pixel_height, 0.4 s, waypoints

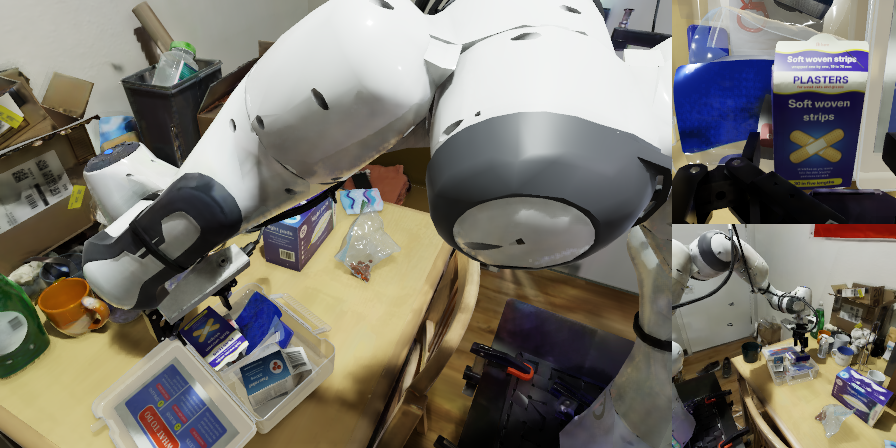R -225 576 473, 13 99 6, -69 14 -72, 89. Camera 673, 0 60 80, 100 0 0

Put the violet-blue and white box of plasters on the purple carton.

R210334065504499497501
